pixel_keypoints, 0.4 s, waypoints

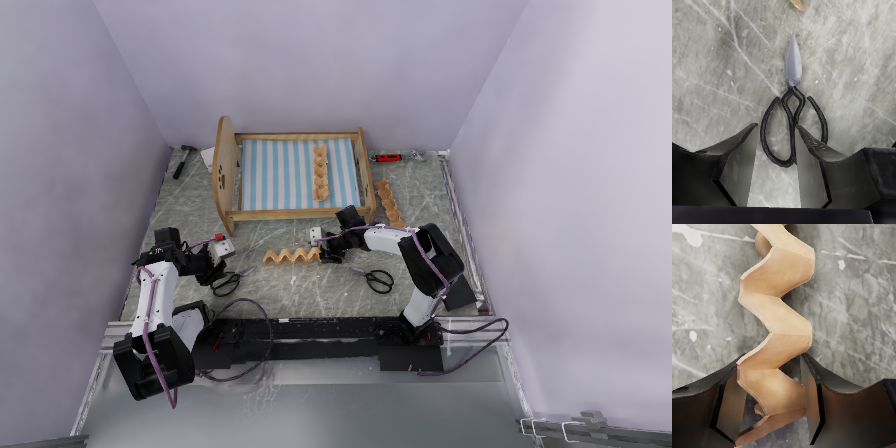R -46 103 1044, -77 34 53, -13 -91 39, 42. L -347 138 940, 52 6 85, 51 77 -37, 32. Camera 974, 6 -51 -86

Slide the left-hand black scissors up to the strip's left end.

R515530497488557502485535496 L348579498389583497383566495
